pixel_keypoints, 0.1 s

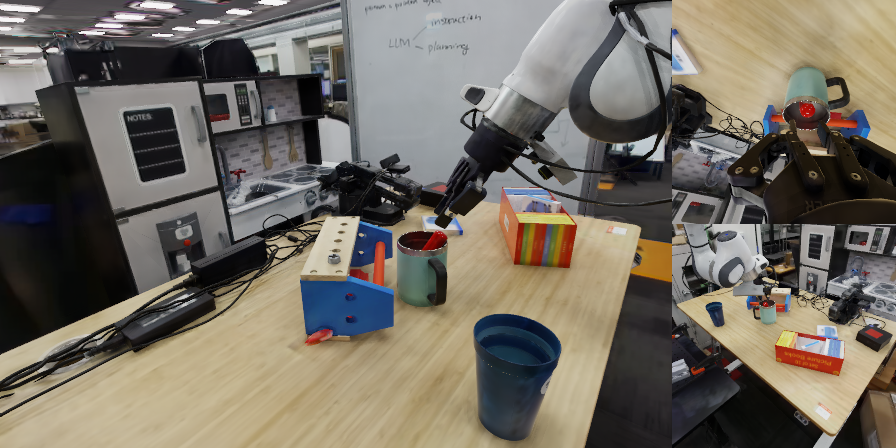R 183 -15 626, -41 75 52, -21 48 -85, 37. Camera 386, -6 -93 -36

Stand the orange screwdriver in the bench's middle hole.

R643416524601493511602512518
